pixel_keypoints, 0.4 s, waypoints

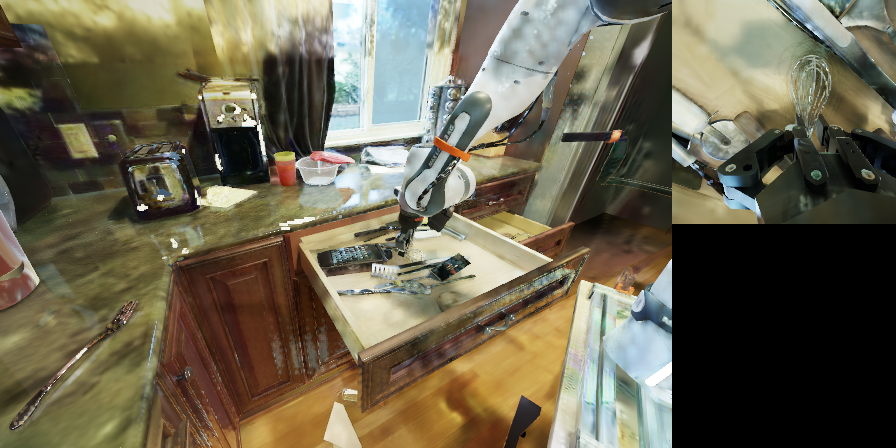R 220 88 818, -2 84 55, -57 44 -69, 19. Camera 336, -3 -88 -48

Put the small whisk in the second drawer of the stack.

R579447431573498429570503444
